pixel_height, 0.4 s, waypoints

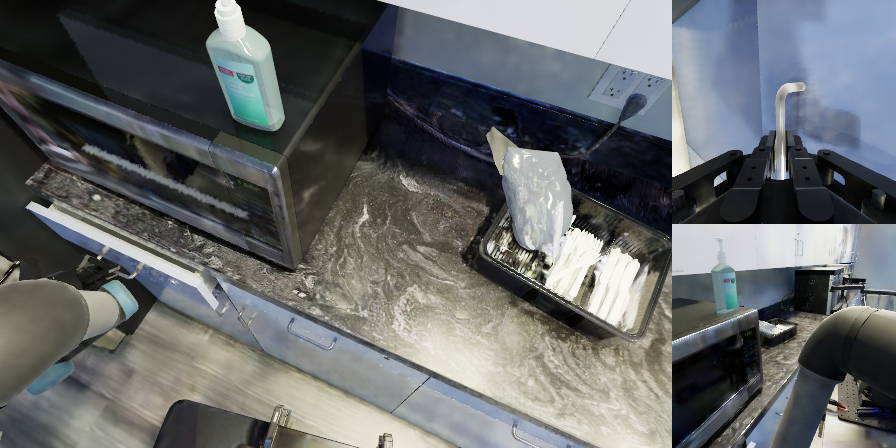R -522 920 392, 30 71 64, 30 -70 64, 8. Camera 984, 0 87 49, 100 0 0

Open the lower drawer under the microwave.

R099286065499500500492
